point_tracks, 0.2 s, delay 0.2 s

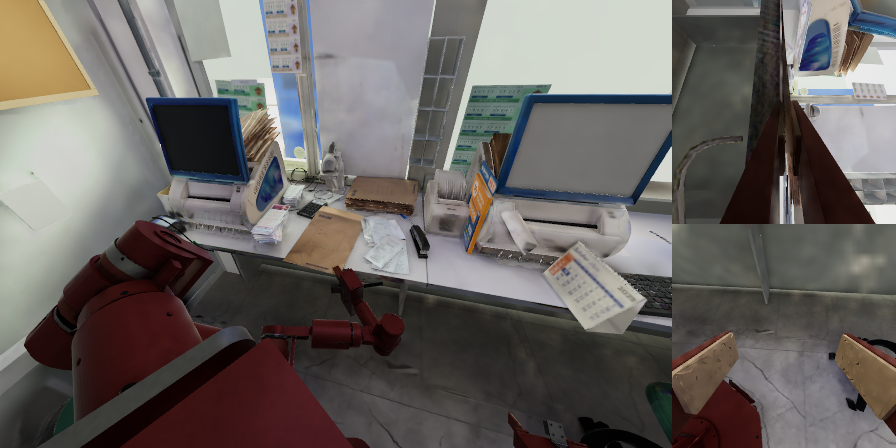R 457 471 529, 19 12 98, 98 9 -20, 74. L 3 165 806, -44 -54 72, -4 -79 -62, 2. Base. Head 48 40. Camera 626, -4 -79 -61
0: (575.5, 475.6, 0.412)
1: (509.4, 420.6, 0.538)
2: (555.5, 431.5, 0.520)
10: (353.6, 296.5, 0.720)
11: (336.8, 268.4, 0.799)
12: (337.1, 272.6, 0.813)
base: (0.000, 0.000, 0.000)
head: (0.832, 0.701)

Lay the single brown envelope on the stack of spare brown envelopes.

0: (575.6, 475.9, 0.412)
1: (509.5, 420.7, 0.538)
2: (555.6, 431.6, 0.520)
10: (353.0, 298.3, 0.710)
11: (336.0, 270.0, 0.791)
12: (336.2, 273.8, 0.803)
base: (0.000, 0.000, 0.001)
head: (0.834, 0.701)
